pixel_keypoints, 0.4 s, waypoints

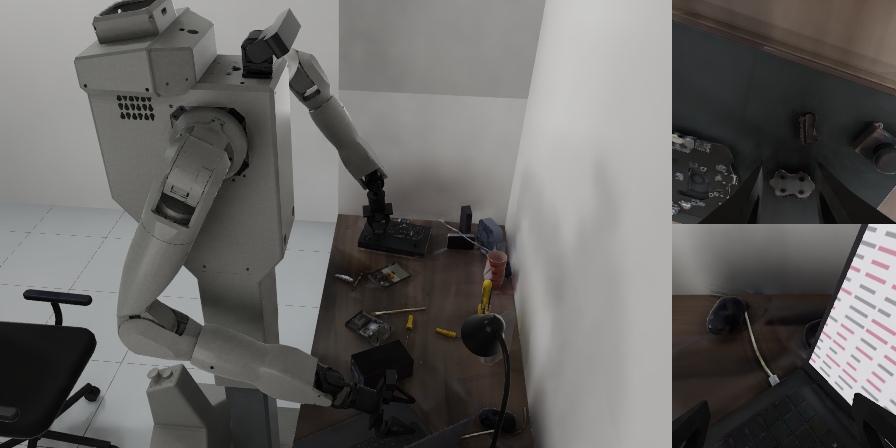R 175 452 1499, 93 35 11, -11 56 -82, 89. L 153 23 2237, 11 81 57, -99 10 6, 32. Base. Camera 1334, 0 -83 -56

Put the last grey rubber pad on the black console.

R527761500 L541466494534511494551509493 B500500500
